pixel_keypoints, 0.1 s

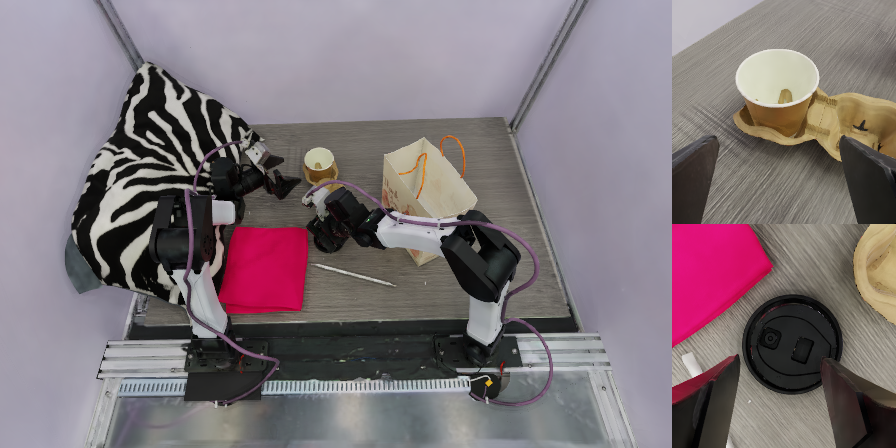R -22 24 1009, -53 -3 85, 60 -72 35, 57. L -135 -155 1041, 80 -51 32, 60 68 -43, 86. Camera 952, -3 -50 -87

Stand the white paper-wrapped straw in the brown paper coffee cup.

R512514484483531490496504487 L406456455455440468429407471
